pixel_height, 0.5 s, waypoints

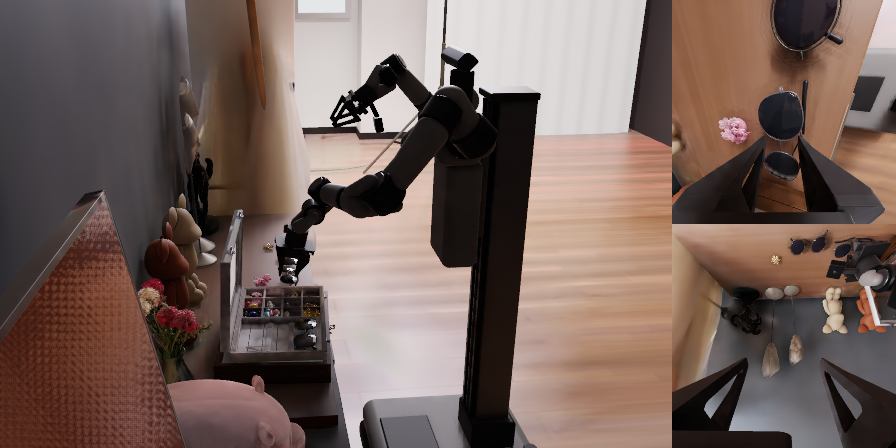R -2 439 2063, -78 62 -8, 8 -2 -100, 89. L -129 801 1809, -22 97 5, 97 21 15, 39. Camera 838, 0 34 94, 100 0 0

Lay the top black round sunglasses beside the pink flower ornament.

L289277024500501500496
